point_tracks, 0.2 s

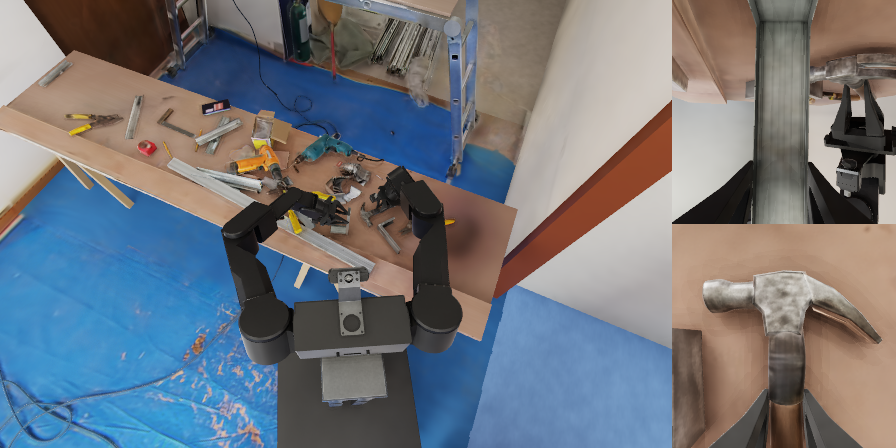R 184 -63 1514, -39 58 72, -44 -80 41, 23. L 38 -23 1392, 88 31 37, 11 -88 47, 35. Camera 1334, 0 -47 -88
0: (394.9, 190.0, 1.427)
1: (382.9, 212.8, 1.505)
2: (377.9, 204.7, 1.522)
10: (317.9, 207.6, 1.347)
11: (346.7, 211.6, 1.405)
12: (345.3, 224.2, 1.379)

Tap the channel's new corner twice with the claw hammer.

0: (393.0, 191.7, 1.431)
1: (380.0, 212.4, 1.513)
2: (377.6, 208.7, 1.521)
10: (316.9, 206.5, 1.348)
11: (345.1, 214.4, 1.399)
12: (344.6, 219.0, 1.390)
